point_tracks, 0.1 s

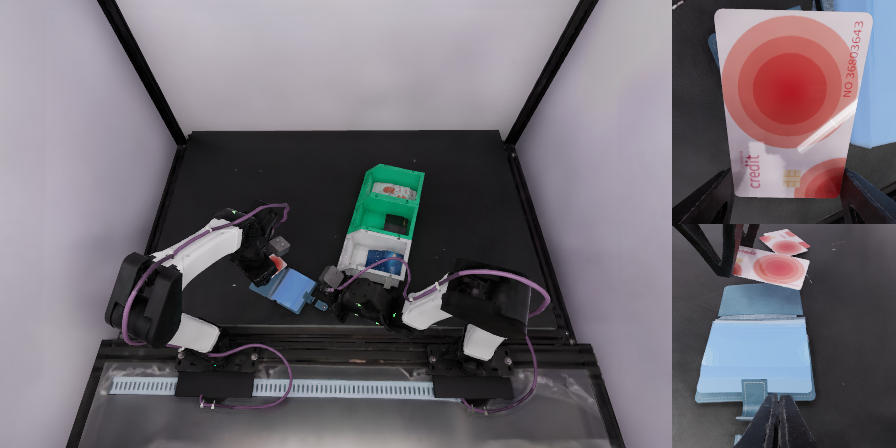R -36 167 941, -77 -16 62, 51 -75 43, 0. L -203 132 970, 0 53 85, 72 59 -36, 53. Camera 965, -2 -51 -86
0: (360.2, 303.5, 0.866)
1: (319.9, 292.9, 0.936)
2: (324.0, 286.4, 0.945)
10: (249.6, 253.4, 0.868)
11: (267.6, 283.6, 0.957)
12: (249.6, 265.6, 0.983)

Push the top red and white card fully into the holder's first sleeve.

0: (360.2, 303.6, 0.866)
1: (320.0, 292.9, 0.936)
2: (324.1, 286.4, 0.945)
10: (250.1, 250.1, 0.852)
11: (270.1, 276.7, 0.948)
12: (249.4, 262.3, 0.967)
